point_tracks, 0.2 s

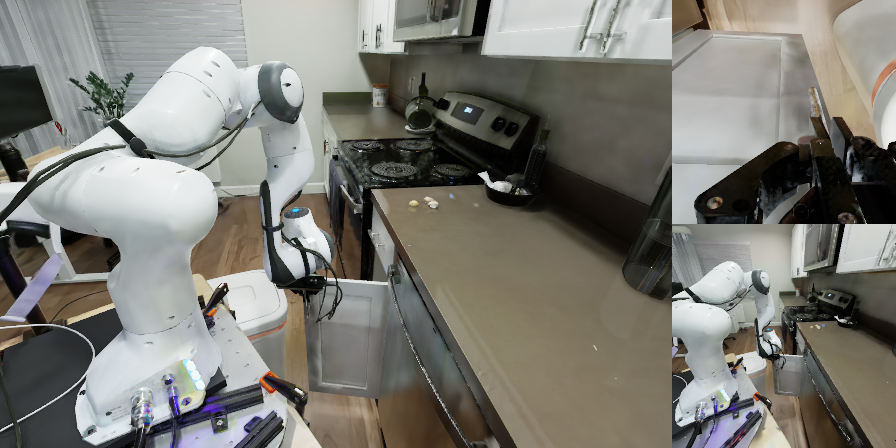R -96 242 1066, 2 80 60, -100 -3 8, 9. Camera 458, 0 -88 -47
0: (303.7, 271.8, 0.993)
1: (311.3, 298.0, 1.065)
2: (302.4, 297.5, 1.067)

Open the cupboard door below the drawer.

0: (303.5, 274.4, 0.987)
1: (308.9, 300.3, 1.059)
2: (302.7, 300.3, 1.059)
